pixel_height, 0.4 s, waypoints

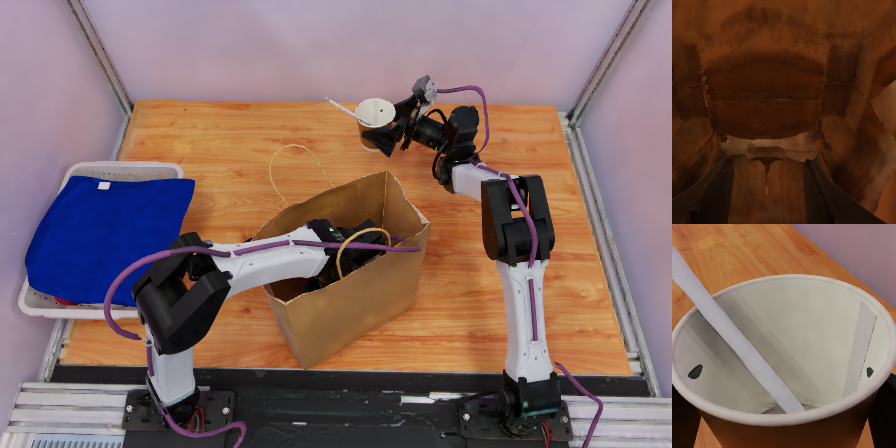R 86 813 746, -89 -10 45, 44 10 89, 79. L -25 918 349, 9 100 2, 51 -3 -86, 35. Camera 959, 0 86 51, 100 0 0

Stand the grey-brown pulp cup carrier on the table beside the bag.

R376123145500499499499 L328310040502500496533
